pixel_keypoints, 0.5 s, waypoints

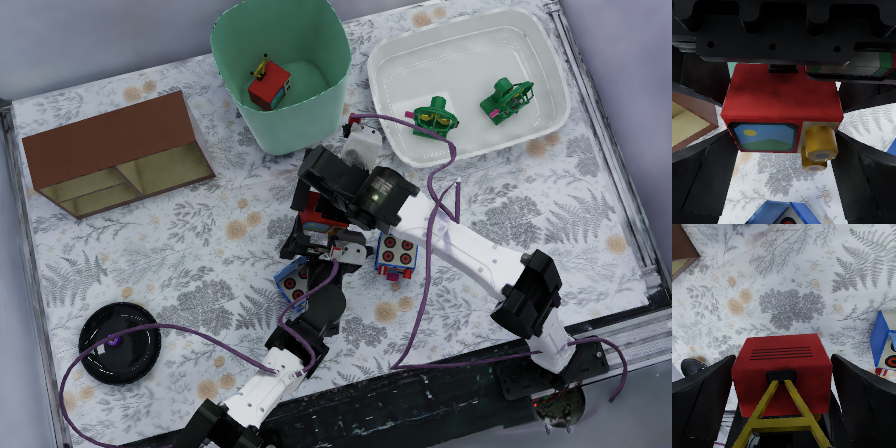R -17 -33 1247, -24 -17 96, 93 23 27, 91. L -25 2 1252, 5 -93 37, 94 17 29, 76. Camera 1387, 0 -23 -97

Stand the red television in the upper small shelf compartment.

R518449472466422473532448475 L481603500501506495471498504
